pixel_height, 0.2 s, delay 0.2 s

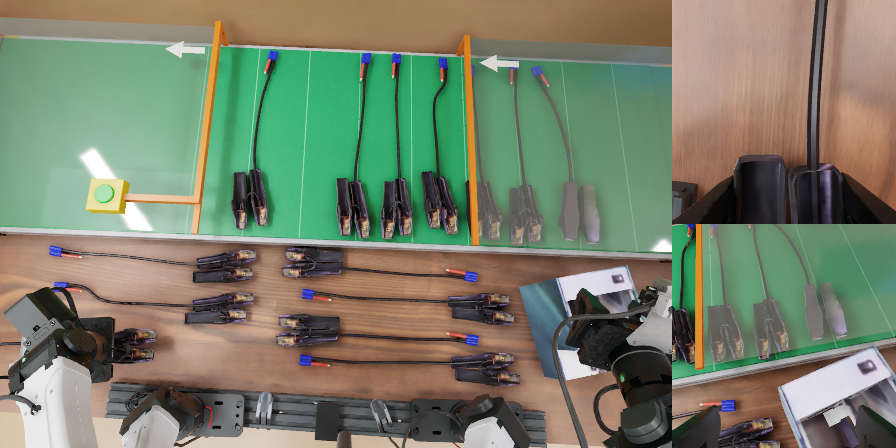R 374 577 39, 18 64 74, 97 0 -24, 67. L -412 809 -27, -31 95 -3, -8 0 100, 49. Camera 858, 2 97 25, 100 -2 0

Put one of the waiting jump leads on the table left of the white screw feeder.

R609304281500500500499 L100352031500498501482
